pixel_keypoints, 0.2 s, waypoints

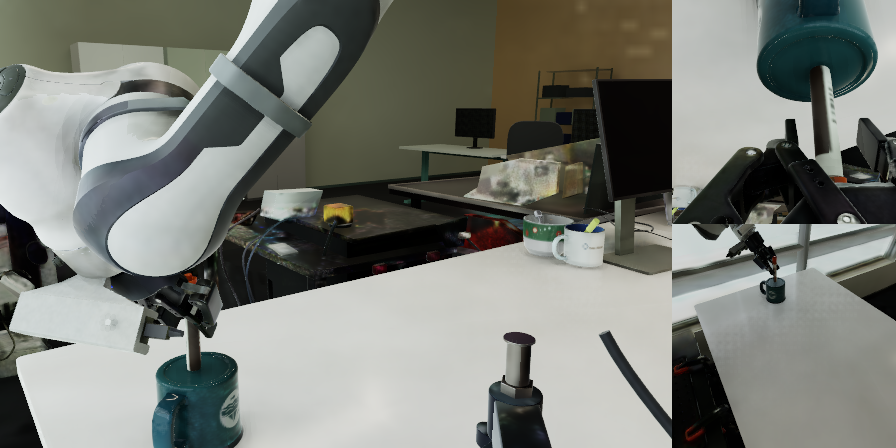R -175 121 665, 21 62 76, -94 -7 33, 48. Camera 408, 0 -98 -21

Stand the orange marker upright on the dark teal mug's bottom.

R289521437369620443315609447
